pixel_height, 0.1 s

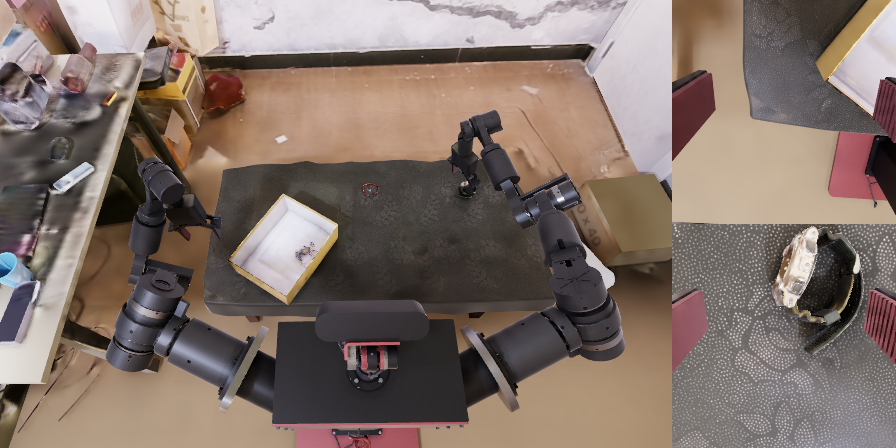R 457 1252 868, 24 96 16, 52 1 -85, 83. L -433 1082 548, 2 100 2, 100 -2 5, 86. Camera 1327, -2 88 48, 100 2 0

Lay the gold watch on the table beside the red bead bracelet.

R472180084501516498502 L204237245
